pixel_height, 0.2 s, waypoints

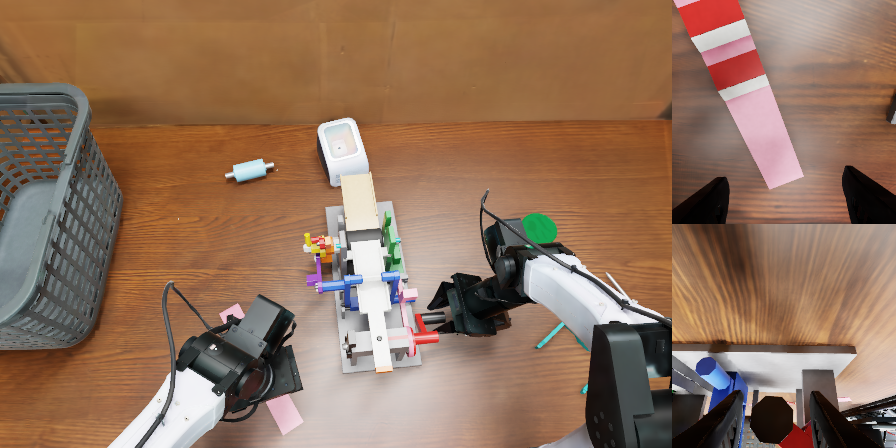R 169 805 248, -57 82 -5, 10 0 -100, 40. L -112 785 138, 11 99 10, 95 -14 29, 64. Camera 866, -1 88 48, 100 1 0

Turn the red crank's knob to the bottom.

R437319061500500500501 L269382077494482507501
